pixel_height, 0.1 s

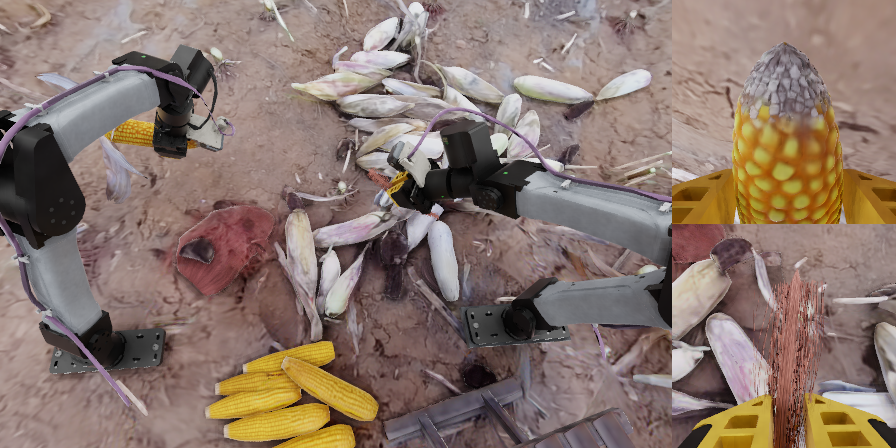R 140 615 359, -68 68 29, 40 1 92, 11. L -333 631 487, -39 88 26, -4 26 -96, 48. Camera 991, 3 91 41, 100 -4 0

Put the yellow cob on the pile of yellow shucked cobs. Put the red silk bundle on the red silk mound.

R395188380501502500497 L165125400510498503457
